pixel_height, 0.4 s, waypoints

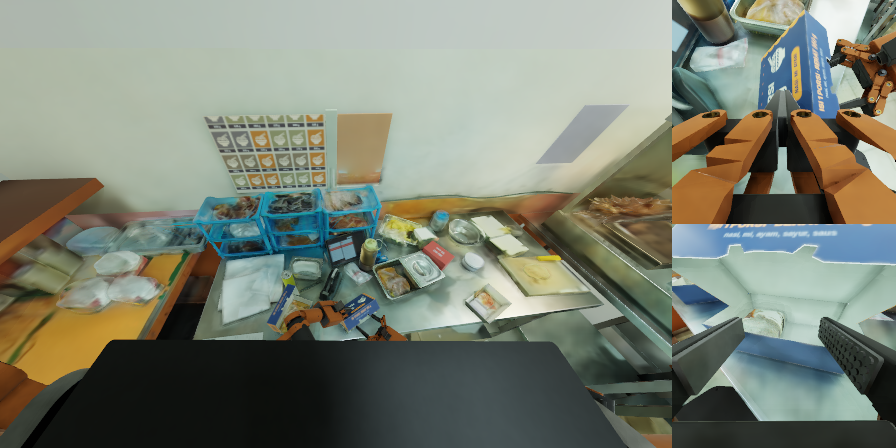R 124 908 268, -71 29 65, 67 -1 74, 73. L 56 836 285, 54 77 34, 54 -1 -84, 0. Base. Camera 961, 0 73 69, 100 -1 0

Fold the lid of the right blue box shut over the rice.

R362320051499500500499 L349315113500501500500
